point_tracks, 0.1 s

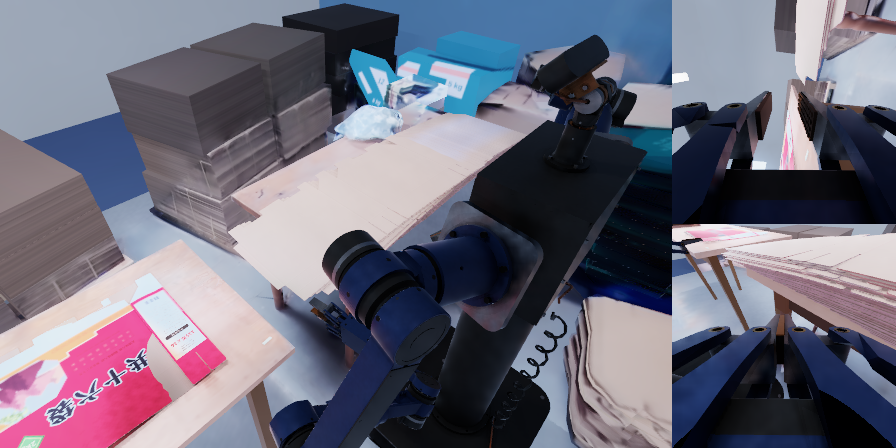R 323 42 1256, -87 39 31, -2 -65 76, 0. L -51 218 1013, -77 -41 50, 7 72 69, 28. Camera 887, 0 -76 -65
0: (471.8, 222.4, 1.218)
1: (436.4, 239.0, 1.248)
2: (435.0, 234.9, 1.263)
10: (352.5, 332.3, 0.953)
11: (317.3, 312.4, 1.029)
12: (315.5, 301.9, 0.996)

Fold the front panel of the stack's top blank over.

0: (471.5, 222.6, 1.220)
1: (436.2, 239.3, 1.250)
2: (434.8, 235.2, 1.265)
10: (352.4, 332.4, 0.953)
11: (317.2, 312.6, 1.030)
12: (315.3, 301.7, 0.996)
